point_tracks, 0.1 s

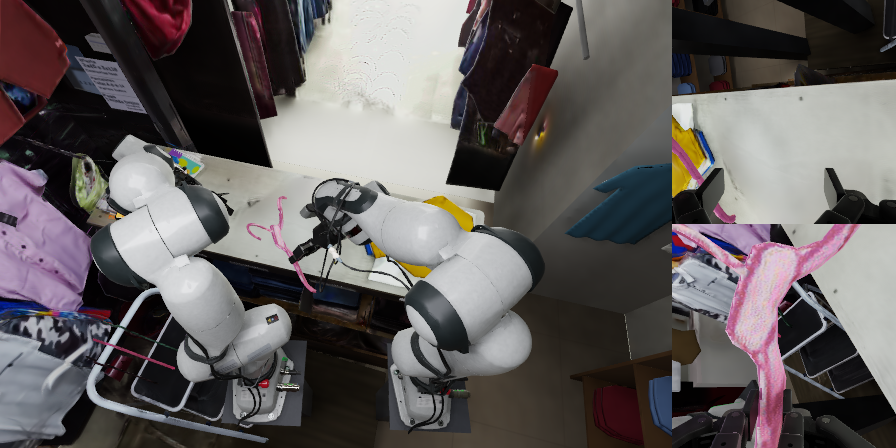R -122 104 1098, -70 54 46, 47 -13 87, 24. L -359 -31 1177, 59 51 62, -74 5 67, 85. Camera 1184, -1 -50 -87
0: (322.8, 237.7, 1.043)
1: (291.2, 260.2, 1.079)
2: (299.5, 257.1, 1.117)
10: (193.9, 193.3, 1.102)
11: (216.5, 215.3, 1.212)
12: (233.9, 213.2, 1.142)

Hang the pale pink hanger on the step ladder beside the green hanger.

0: (322.2, 237.5, 1.045)
1: (292.9, 259.2, 1.091)
2: (296.7, 257.8, 1.108)
10: (202.1, 189.9, 1.087)
11: (224.4, 215.3, 1.189)
12: (243.8, 207.2, 1.126)
